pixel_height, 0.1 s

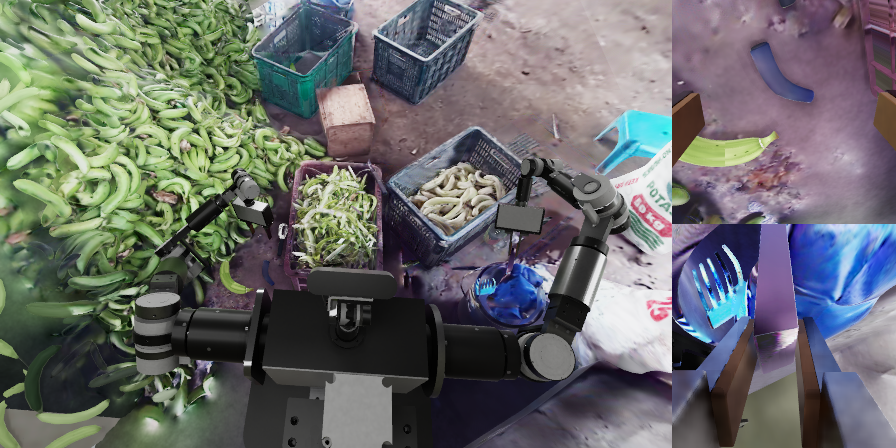R 625 1168 563, -3 71 -71, 90 -29 -33, 15. L -280 1317 711, 12 96 -24, 90 -21 -39, 73. Camera 1527, 1 87 50, 100 -1 0

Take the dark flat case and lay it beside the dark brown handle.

R512244402500500500492 L261222268505519488501
